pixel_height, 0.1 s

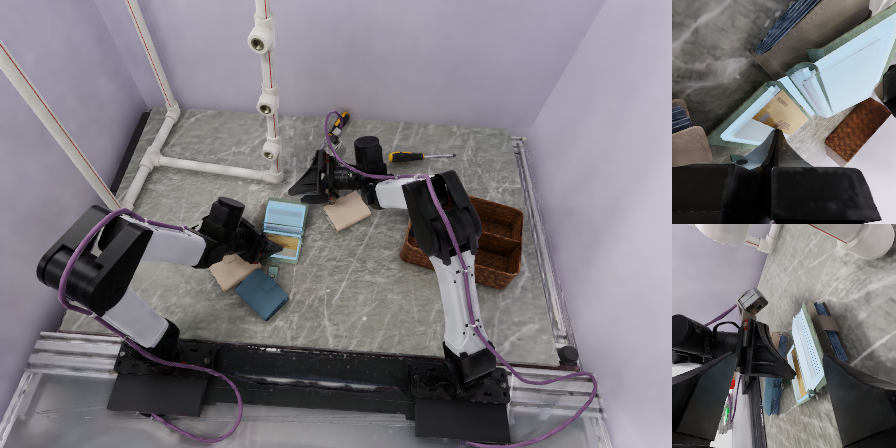R -71 813 582, -97 21 13, 24 89 37, 88. L -128 887 474, 45 75 49, 47 -66 58, 0. Camera 910, 2 85 52, 100 -2 0

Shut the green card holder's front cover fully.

R298201105521490502501 L275243019502495502500
